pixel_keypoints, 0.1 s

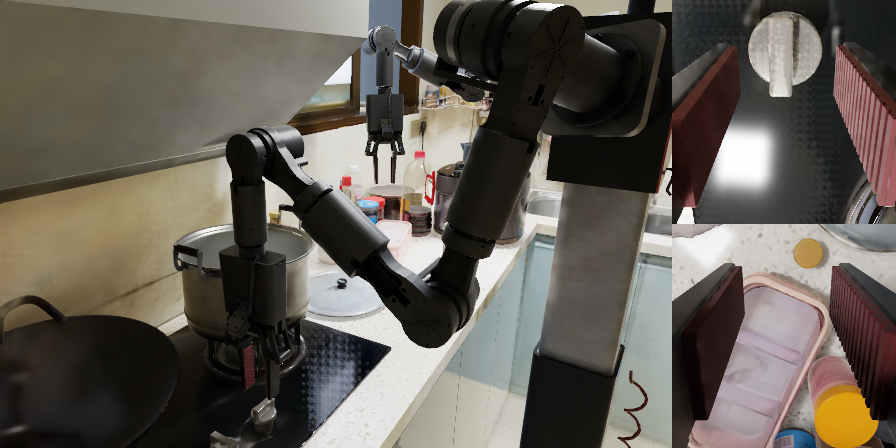R 131 -123 1296, 2 98 18, -100 3 -6, 36. L -118 248 752, 1 95 31, -86 -16 49, 40. Camera 529, 0 -95 -31

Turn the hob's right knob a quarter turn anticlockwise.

R548364500559431500537432500 L420623494408717496440736493
